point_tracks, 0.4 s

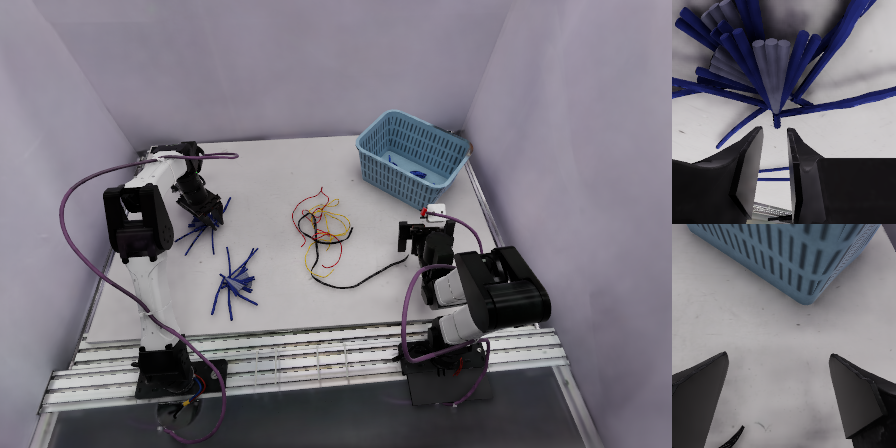R 236 16 954, 3 -68 74, 100 -4 -8, 86. L -357 -3 1018, 1 59 81, 60 -65 47, 23. Camera 864, -1 -57 -82
0: (428.2, 262.5, 0.865)
1: (401.6, 230.5, 0.958)
2: (440.5, 228.9, 0.949)
10: (202.3, 196.4, 0.921)
11: (220.9, 218.4, 1.028)
12: (209.7, 227.8, 1.008)

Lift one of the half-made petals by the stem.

0: (428.2, 262.5, 0.865)
1: (401.6, 230.5, 0.958)
2: (440.5, 228.8, 0.949)
10: (202.4, 197.1, 0.922)
11: (221.1, 218.5, 1.030)
12: (209.9, 227.9, 1.010)
